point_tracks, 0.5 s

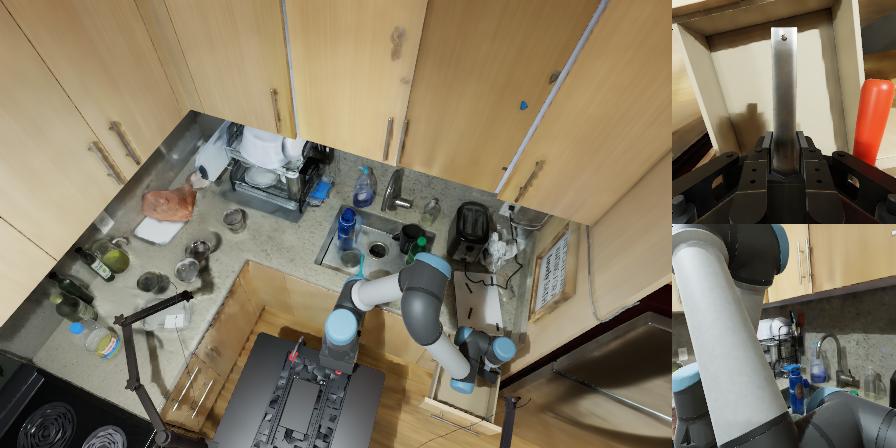R 577 578 1580, 0 54 84, -84 -46 29, 19. Camera 1876, 0 -54 -84
0: (488.6, 359.9, 1.478)
1: (483.3, 369.9, 1.574)
2: (474.1, 364.3, 1.585)

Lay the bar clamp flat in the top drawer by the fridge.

0: (488.0, 373.5, 1.484)
1: (480.8, 381.1, 1.582)
2: (475.8, 379.2, 1.586)
